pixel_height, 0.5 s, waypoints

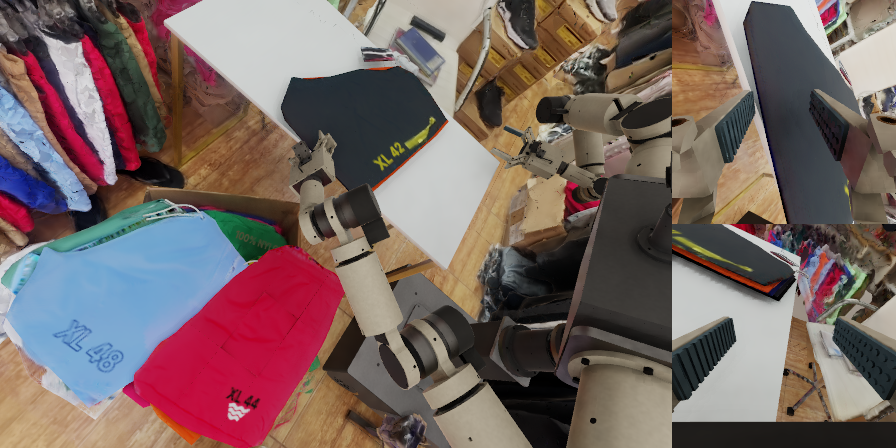R 784 629 600, -78 34 53, 43 -34 84, 76. L 209 651 454, 15 50 85, 61 -73 32, 45. Camera 914, 36 87 35, 92 -38 0

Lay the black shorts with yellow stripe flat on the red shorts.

L310145246514494479501
